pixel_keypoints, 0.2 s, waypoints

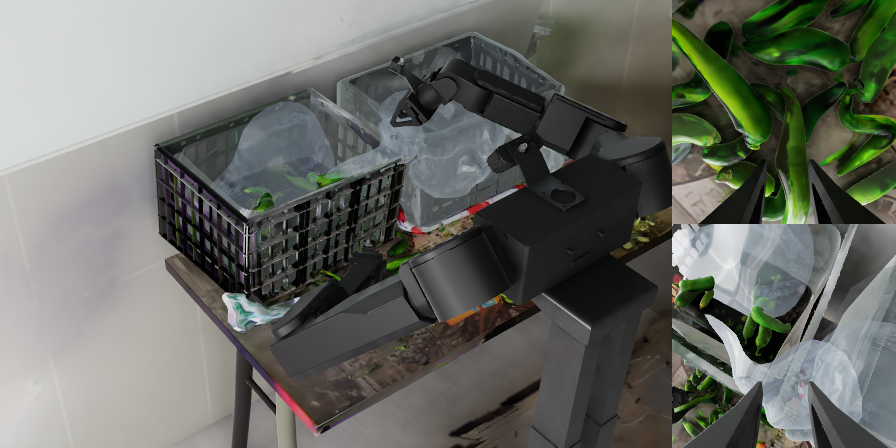R 133 -225 2207, -61 41 68, 41 -57 71, 34. L 65 172 2201, 1 51 86, 100 5 -5, 31. Camera 1552, 0 -78 -63

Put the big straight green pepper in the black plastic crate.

R600301500556353499568332501 L532586504543626504522625504
